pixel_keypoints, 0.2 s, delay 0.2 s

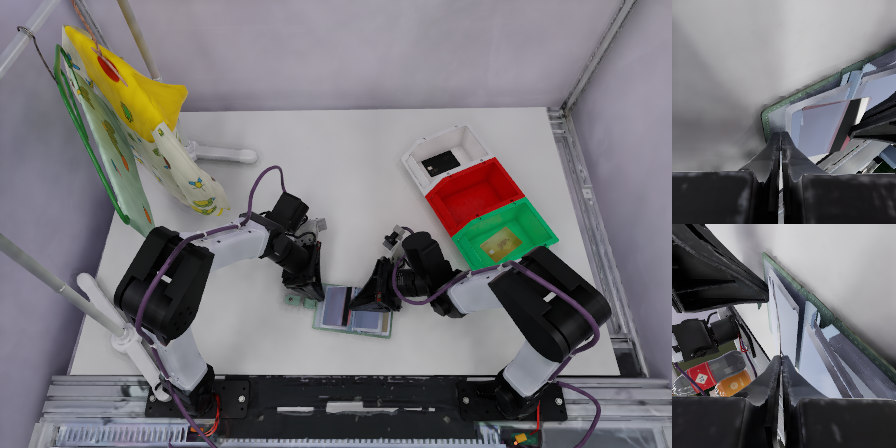R 40 165 979, -84 14 53, 53 47 71, 1. L -34 150 1009, 56 48 67, 81 -15 -57, 0. Camera 972, -3 -48 -88

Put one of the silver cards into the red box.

R572613495518616498522620494 L449570505
